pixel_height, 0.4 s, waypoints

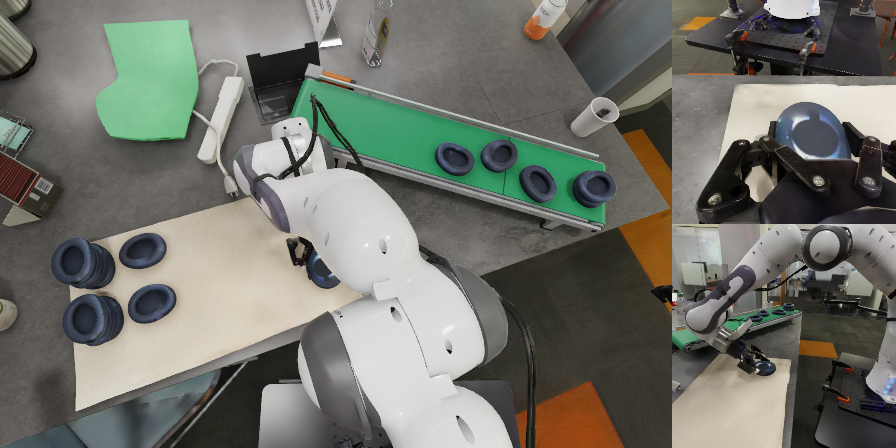R 52 798 149, 27 54 -80, -95 0 -32, 77. Camera 818, 9 94 32, 100 -9 0

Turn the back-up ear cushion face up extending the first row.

R323265102537492514461
